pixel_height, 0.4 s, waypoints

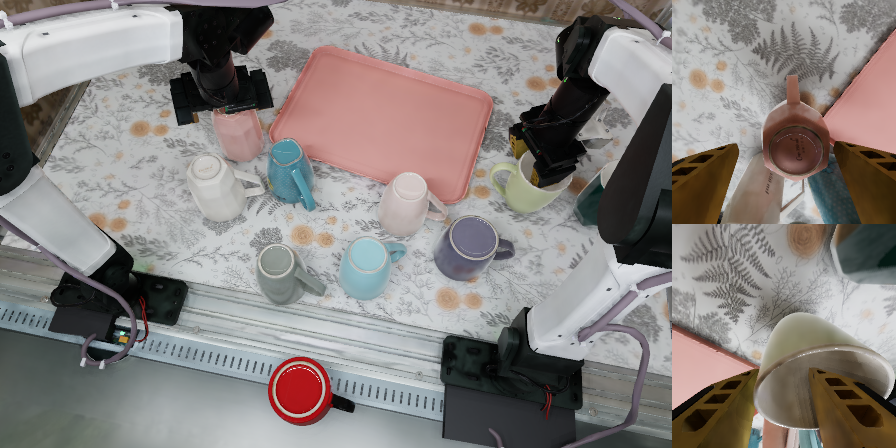R 312 619 382, -2 100 -5, 31 -4 -95, 45. L -183 595 475, -12 95 29, 96 4 27, 93. Camera 701, 0 91 41, 100 0 0

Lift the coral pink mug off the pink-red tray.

R540142128507500499501 L233114087503501497501
